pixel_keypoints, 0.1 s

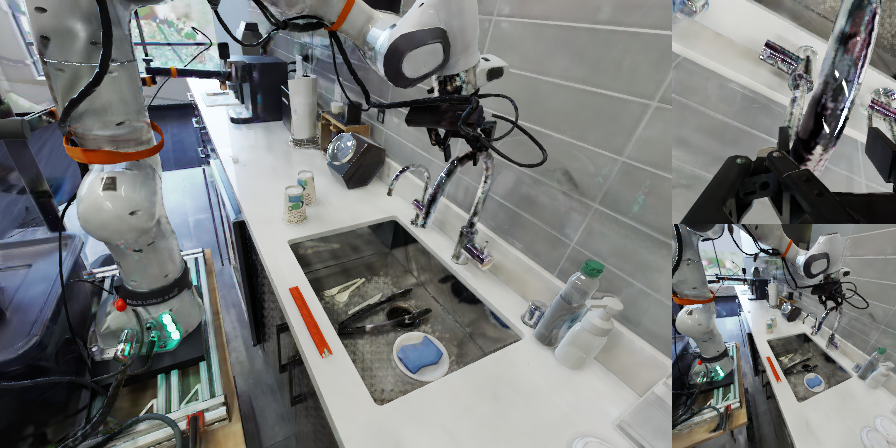R 283 -147 742, 33 66 67, -75 -25 61, 61. Camera 811, 5 -82 -57

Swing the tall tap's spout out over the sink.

R611297464633377468601371468
